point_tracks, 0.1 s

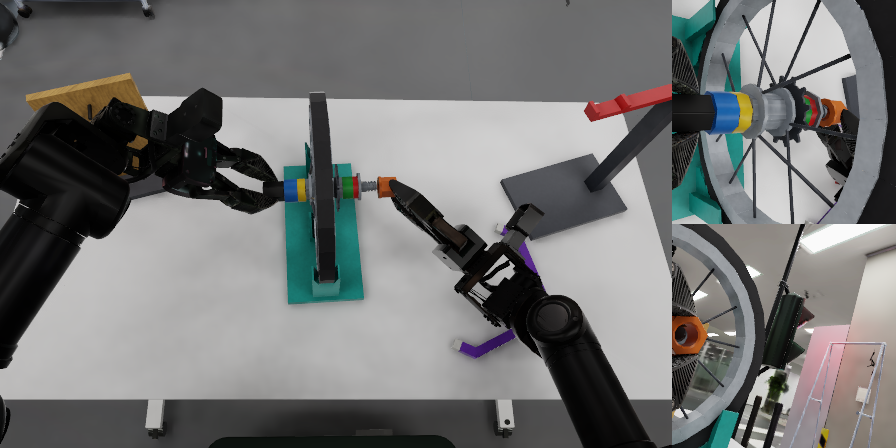R 88 -57 805, -73 -68 2, -3 6 100, 28. L -99 -51 792, 70 23 67, 6 92 -38, 28. Camera 861, 3 -42 -90
0: (449.0, 239.5, 0.803)
1: (394.5, 185.4, 0.781)
2: (390.3, 189.3, 0.829)
10: (203.2, 166.6, 0.711)
11: (271.6, 204.7, 0.783)
12: (271.1, 176.9, 0.801)

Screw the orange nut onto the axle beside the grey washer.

0: (443.9, 238.9, 0.801)
1: (388.0, 185.8, 0.793)
2: (386.3, 187.4, 0.813)
10: (203.2, 166.6, 0.711)
11: (271.5, 196.5, 0.788)
12: (271.3, 184.8, 0.796)
